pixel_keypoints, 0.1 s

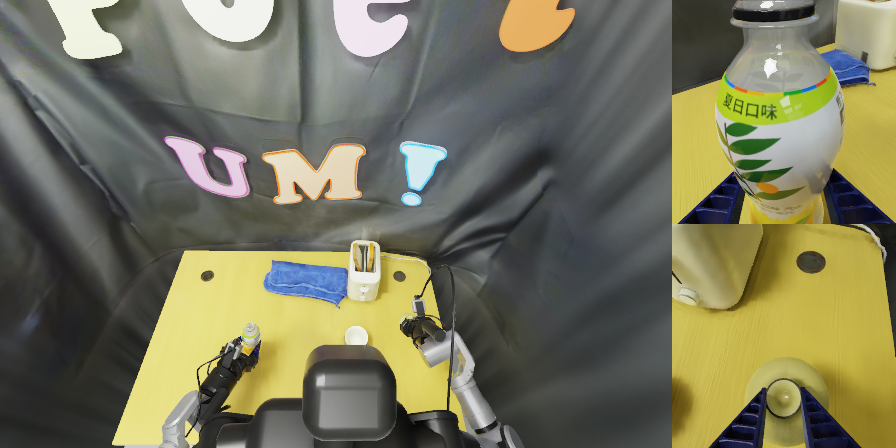R 281 361 1215, -12 -7 99, 99 -9 12, 28. L -296 406 1131, 33 -48 81, 91 38 -15, 56. Camera 1284, 3 -65 -76

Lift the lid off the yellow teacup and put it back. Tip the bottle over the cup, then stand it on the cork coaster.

R586661500568643500578640499 L391718502419679501404669500
